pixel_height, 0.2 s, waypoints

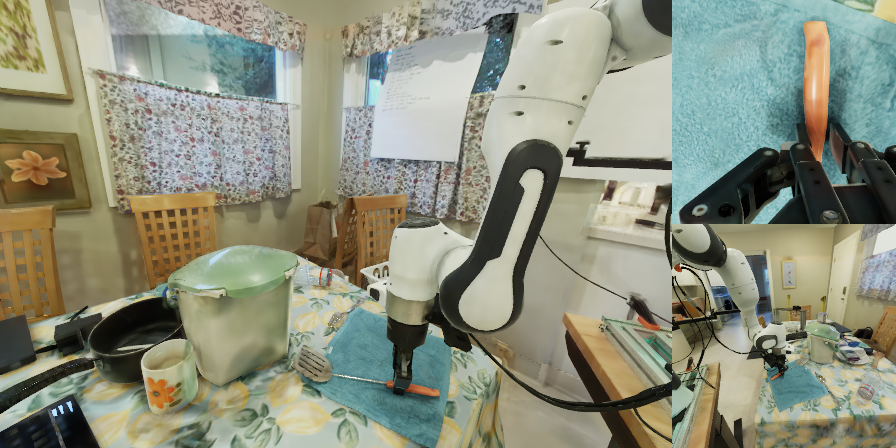R 147 460 438, 0 100 0, -19 0 -98, 18. Camera 481, 1 27 96, 100 -4 0

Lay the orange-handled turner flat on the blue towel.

R400382024500500500511
